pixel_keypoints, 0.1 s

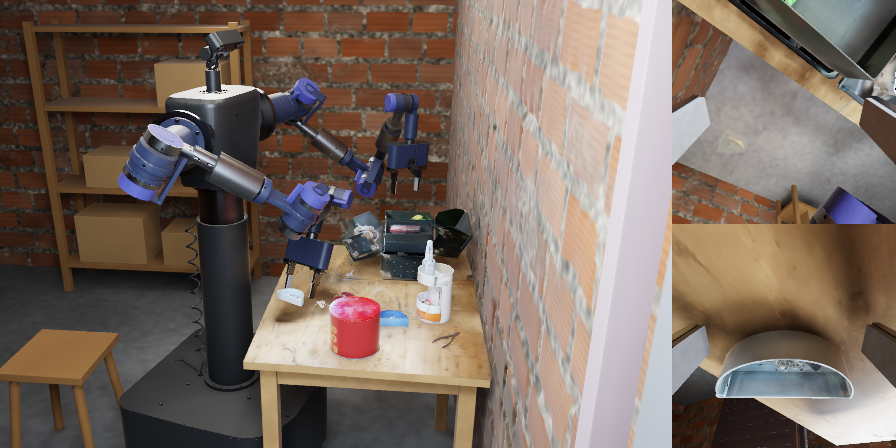R -113 207 2021, -23 97 4, 80 21 -56, 90. L 247 -126 2307, -5 93 36, -88 13 -46, 90. Camera 909, 0 -94 -34

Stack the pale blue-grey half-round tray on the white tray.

R471545497449594497476608497 L572399500556450500581445500
